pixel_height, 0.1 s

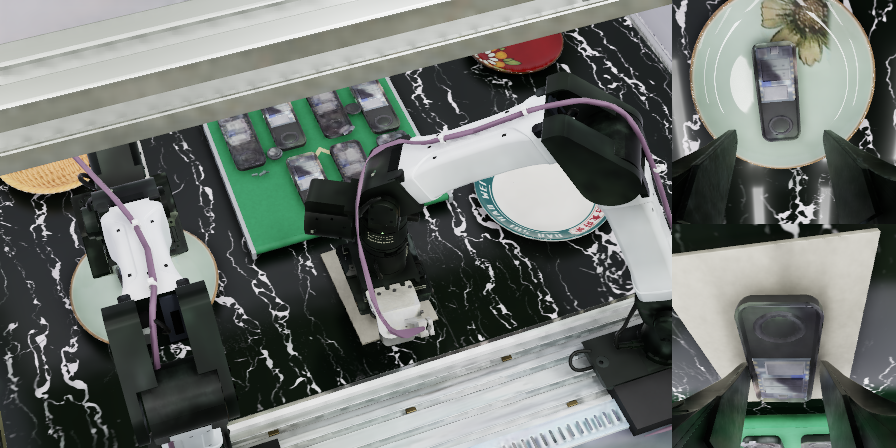R 53 1174 802, 2 100 -1, -97 1 -26, 46. L -254 1081 773, -19 83 53, 94 0 34, 64. Camera 1198, 0 80 61, 100 0 0

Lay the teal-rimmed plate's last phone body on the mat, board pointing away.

R376278024500500500461 L137255118500500500501
